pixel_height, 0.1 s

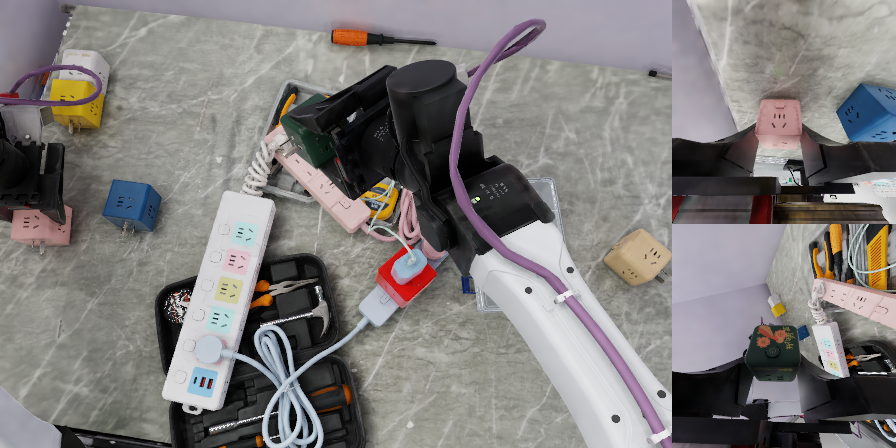R -27 538 279, -53 57 63, 33 82 -46, 58. L -445 740 253, -3 100 4, 100 3 3, 60. Camera 787, 0 95 30, 100 0 0

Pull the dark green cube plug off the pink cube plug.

R313141223496502498486 L036217047498501501484
